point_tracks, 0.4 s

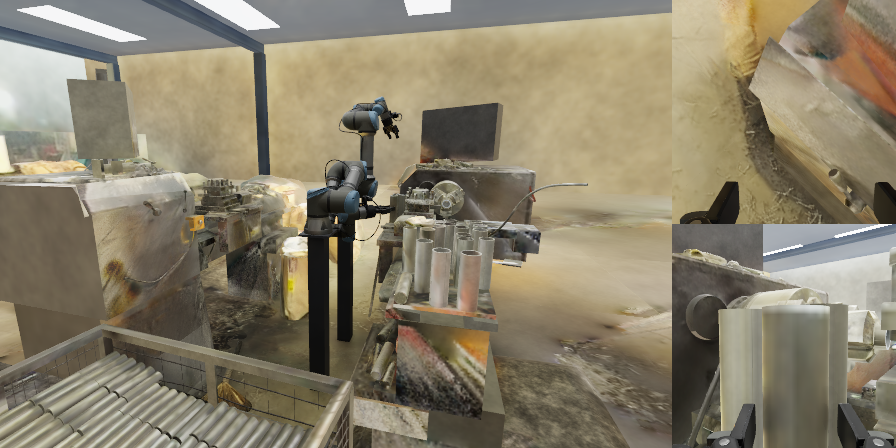R 322 -94 2150, 94 -17 30, 34 20 -92, 57. L 444 -650 2818, 43 81 39, 47 16 -87, 87. Camera 1384, 0 -98 -22
0: (372.6, 211.1, 2.114)
1: (388.3, 206.8, 2.186)
2: (394.5, 209.0, 2.115)
10: (388.3, 124.2, 2.772)
11: (398.7, 138.3, 2.771)
12: (390.1, 138.9, 2.864)

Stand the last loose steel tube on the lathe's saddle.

0: (368.8, 204.9, 2.095)
1: (384.6, 199.9, 2.166)
2: (390.8, 202.4, 2.097)
10: (388.4, 124.2, 2.771)
11: (398.7, 138.3, 2.771)
12: (390.1, 138.9, 2.864)
